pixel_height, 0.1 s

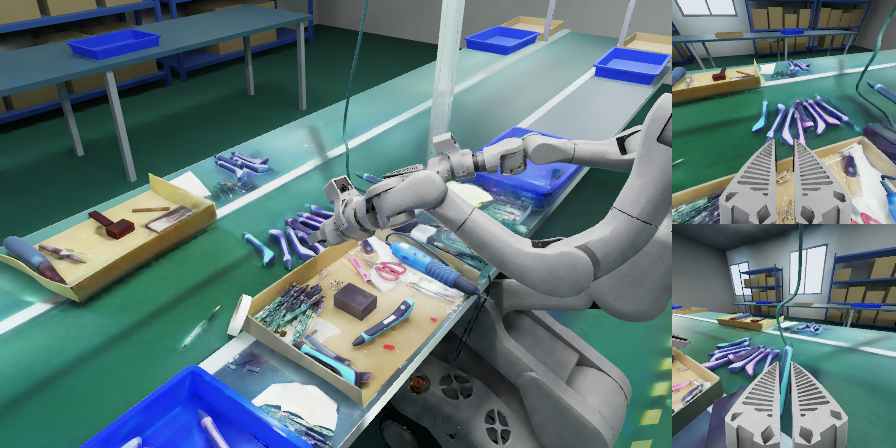R 148 692 1337, -93 31 18, 19 0 98, 18. L -42 700 1054, -42 65 63, 83 0 56, 31. Camera 792, 0 53 85, 100 0 0

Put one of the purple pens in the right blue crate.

R388180100500500500482 L307240083497504499501
